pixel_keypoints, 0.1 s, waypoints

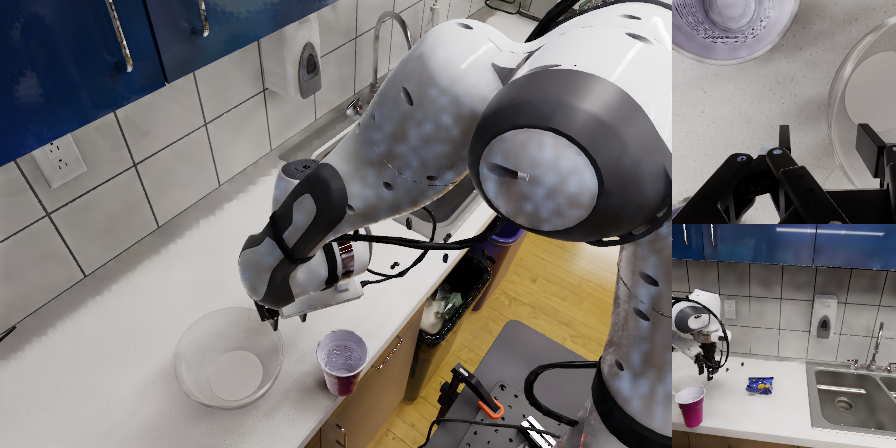R -88 176 887, -14 74 66, -89 20 -41, 52. Camera 881, 0 -70 -72

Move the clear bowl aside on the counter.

R456576500470632502432651499
